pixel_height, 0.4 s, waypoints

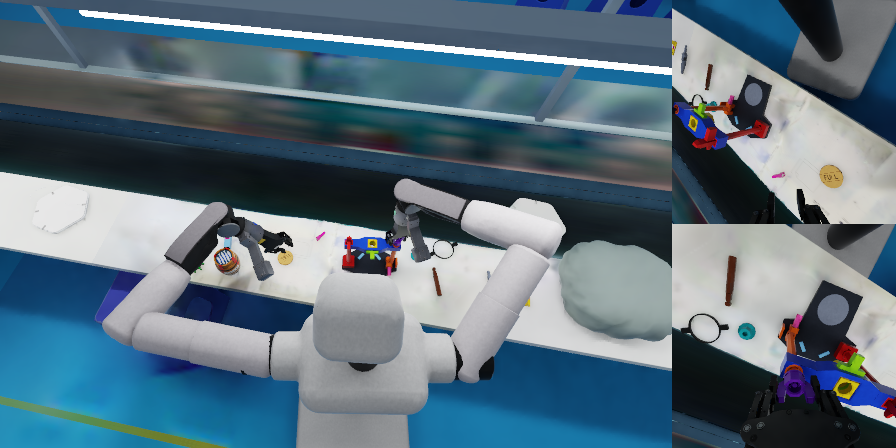R 179 1076 515, -1 100 0, -96 -1 -30, 41. L -186 1053 482, 48 87 11, -80 49 -35, 27. Camera 1297, -2 88 47, 100 2 0

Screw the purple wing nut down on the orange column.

R397241215500500500459 L286247244500500500501
